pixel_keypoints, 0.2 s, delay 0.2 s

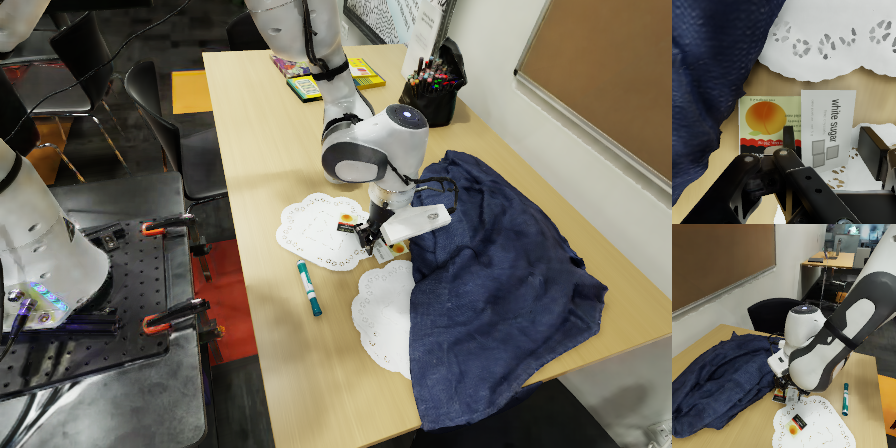R 101 52 837, -3 65 76, -91 30 -30, 52. Camera 654, 8 -67 -73

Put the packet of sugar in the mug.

R550481500550529494536537506
